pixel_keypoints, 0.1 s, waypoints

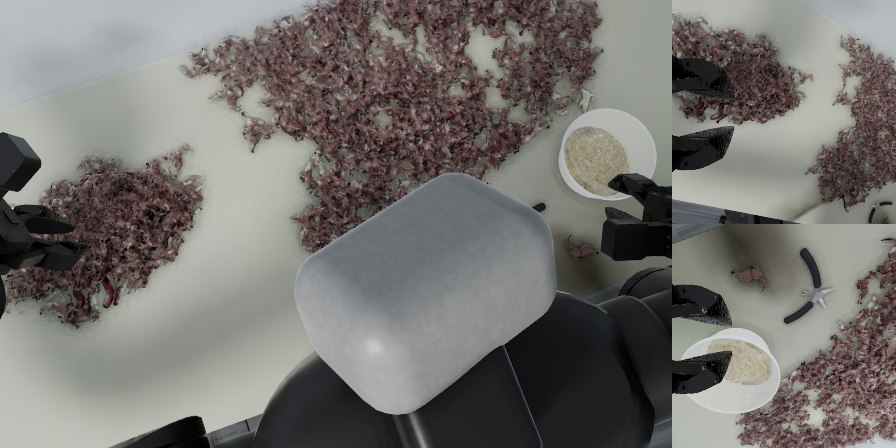R 417 -39 1111, -21 -27 94, 1 -96 -28, 31. L -346 20 973, 36 5 93, 65 71 -29, 32. Camera 1162, 0 -18 -98

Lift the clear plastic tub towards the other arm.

R818491511769470506771451514 L169517500250542501230503500
